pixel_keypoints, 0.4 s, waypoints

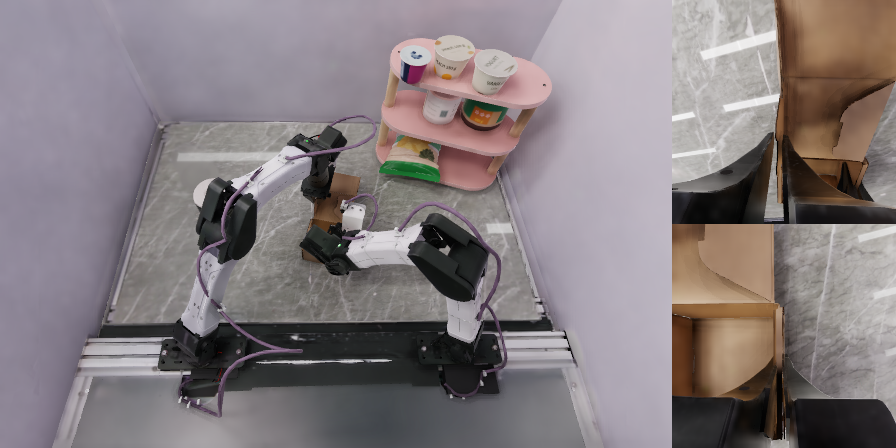R 27 58 1026, 16 -33 93, 97 20 -10, 6. L -54 -74 1036, 1 17 99, 97 22 -5, 11. Camera 949, 3 -51 -86

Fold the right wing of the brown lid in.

R502558500506530500512531501 L478441492485459493478456493
